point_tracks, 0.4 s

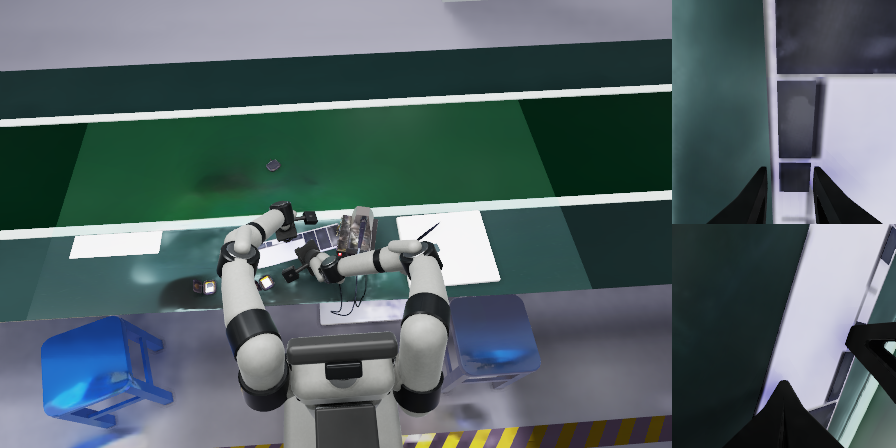R -112 99 1391, -43 -10 90, -46 -83 -32, 0. L -168 46 1419, 0 49 87, 28 84 -47, 24. Camera 1268, -1 -49 -87
0: (316.5, 259.9, 1.284)
1: (304.2, 255.8, 1.394)
2: (301.3, 251.0, 1.388)
10: (283.0, 220.0, 1.315)
11: (288.4, 242.8, 1.409)
12: (285.5, 231.8, 1.430)

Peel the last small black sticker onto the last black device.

0: (317.1, 261.0, 1.286)
1: (305.3, 257.5, 1.397)
2: (302.3, 252.7, 1.392)
10: (283.4, 221.2, 1.318)
11: (288.5, 242.6, 1.415)
12: (286.4, 234.5, 1.430)
